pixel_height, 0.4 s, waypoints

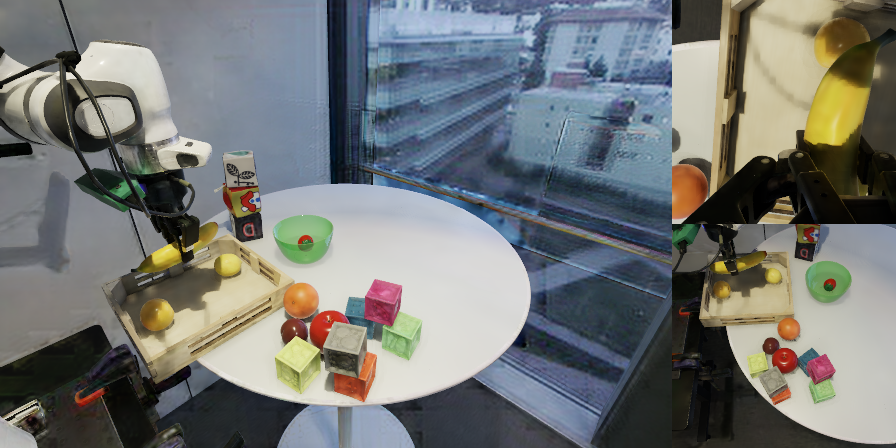R -293 354 542, 1 100 1, -80 0 60, 34. Camera 510, -1 48 88, 100 1 0

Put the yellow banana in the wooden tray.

R166242149499504501466
